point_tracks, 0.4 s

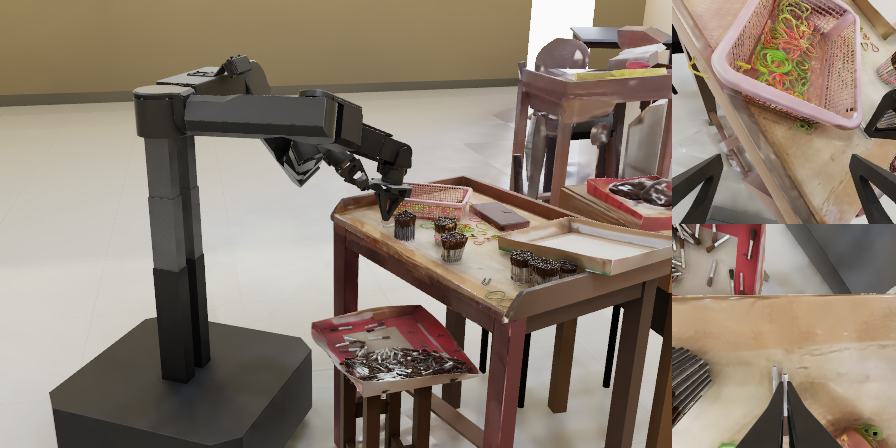R 130 -20 2004, -14 96 26, -50 -29 81, 2. L 85 -109 2138, 72 69 -6, -5 -3 -100, 99. Camera 695, 0 -94 -34
0: (393.6, 171.5, 1.973)
1: (388.5, 217.7, 1.995)
2: (383.8, 215.2, 2.013)
10: (335.8, 155.0, 2.146)
11: (366.4, 182.9, 2.079)
12: (367.1, 186.5, 2.198)

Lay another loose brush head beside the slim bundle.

0: (392.4, 174.3, 1.981)
1: (388.5, 221.1, 1.996)
2: (380.5, 217.0, 2.026)
